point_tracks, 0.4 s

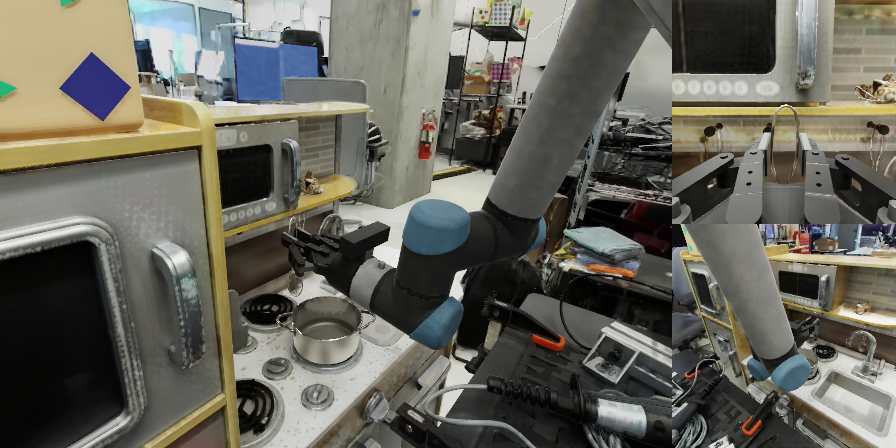R -70 26 674, -74 -38 56, 66 -25 71, 24. Camera 548, 4 -93 -36
0: (347.6, 268.8, 0.607)
1: (287.1, 242.3, 0.659)
2: (305.4, 235.5, 0.689)

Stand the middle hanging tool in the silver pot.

0: (358.3, 245.2, 0.587)
1: (301.8, 244.7, 0.662)
2: (310.0, 241.4, 0.676)
